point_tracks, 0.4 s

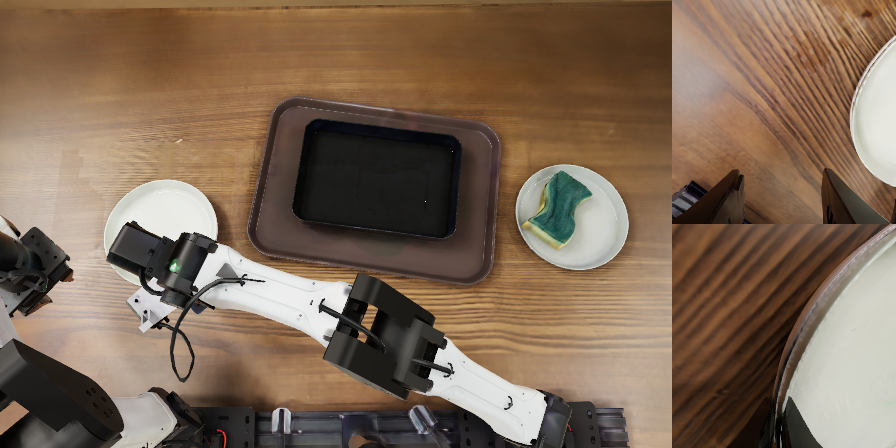R -225 77 897, -22 6 97, -64 -77 -9, 5. L -390 86 783, 2 33 94, 63 -74 25, 36. Camera 904, 0 -31 -95
0: (191.4, 274.7, 0.780)
1: (199.3, 278.5, 0.898)
2: (188.7, 266.4, 0.896)
10: (5.7, 262.9, 0.670)
11: (70.0, 270.6, 0.790)
12: (39.7, 301.3, 0.776)

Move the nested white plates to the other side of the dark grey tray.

0: (192.3, 275.0, 0.780)
1: (204.8, 284.3, 0.899)
2: (185.4, 261.9, 0.895)
10: (5.6, 263.0, 0.670)
11: (70.0, 270.4, 0.790)
12: (39.6, 301.4, 0.776)
